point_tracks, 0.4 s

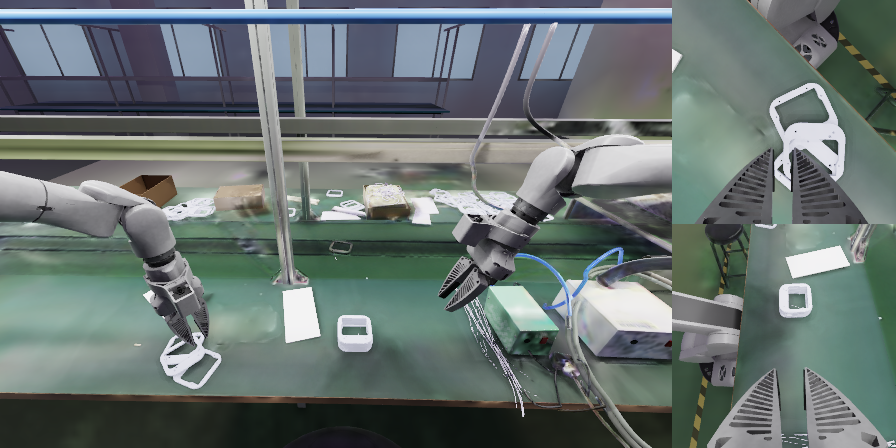R 259 175 627, -41 79 45, -1 -50 87, 33. L -346 281 678, 6 87 49, -71 38 -59, 23. Base. Camera 627, 0 -86 -50
0: (481.9, 261.8, 0.573)
1: (452.3, 308.3, 0.604)
2: (444.0, 291.3, 0.650)
10: (181.5, 301.4, 0.619)
11: (189.1, 341.8, 0.666)
12: (206.3, 331.1, 0.691)
base: (0.000, 0.000, 0.000)

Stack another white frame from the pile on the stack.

0: (481.9, 261.7, 0.573)
1: (452.4, 308.3, 0.604)
2: (444.0, 291.3, 0.650)
10: (180.9, 302.5, 0.620)
11: (188.5, 342.6, 0.667)
12: (206.0, 331.9, 0.692)
